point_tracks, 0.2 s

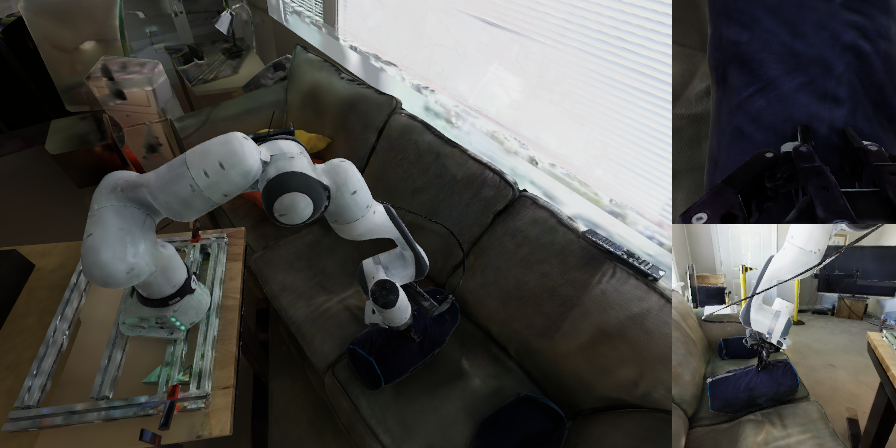R 223 338 1048, 31 51 80, 59 56 -58, 26. Camera 1353, 0 -63 -78
0: (400.2, 319.9, 0.952)
1: (401.0, 325.1, 1.061)
2: (411.4, 335.8, 1.034)

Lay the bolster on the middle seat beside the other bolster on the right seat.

0: (409.4, 328.2, 0.899)
1: (412.3, 334.2, 1.003)
2: (417.3, 339.1, 0.992)
